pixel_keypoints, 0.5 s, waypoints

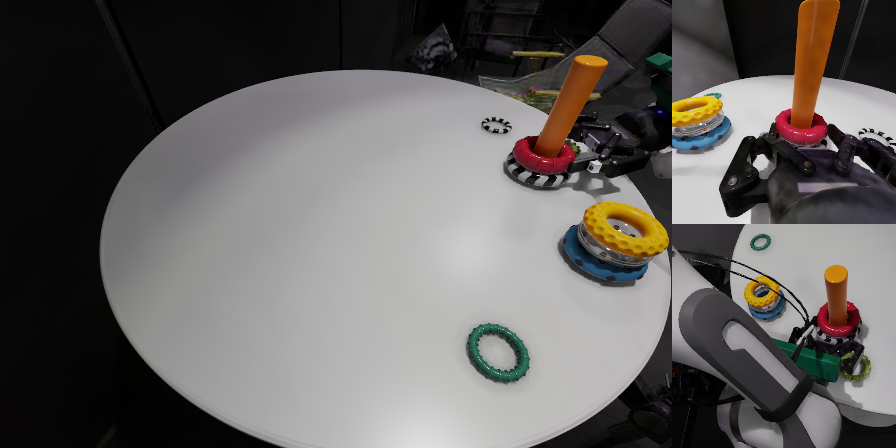R 371 -124 552, -97 21 11, -8 -72 69, 88. Camera 359, -1 -69 -72

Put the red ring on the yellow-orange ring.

R788367502728418520699375495
